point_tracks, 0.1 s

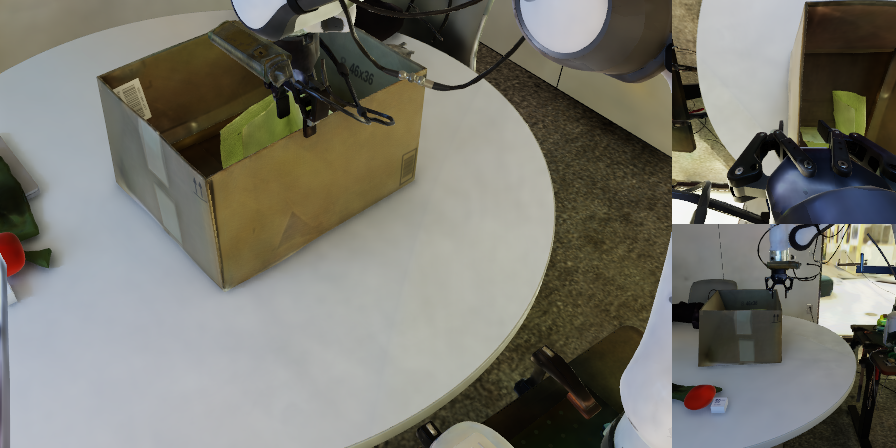R -61 -158 1018, 0 70 71, -65 -54 54, 62. Camera 881, 0 -71 -70
0: (292.6, 53.7, 0.933)
1: (313.0, 134.7, 0.996)
2: (280.6, 110.5, 1.040)

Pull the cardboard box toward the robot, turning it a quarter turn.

0: (294.4, 79.2, 0.961)
1: (306.4, 150.4, 1.035)
2: (290.4, 138.1, 1.057)
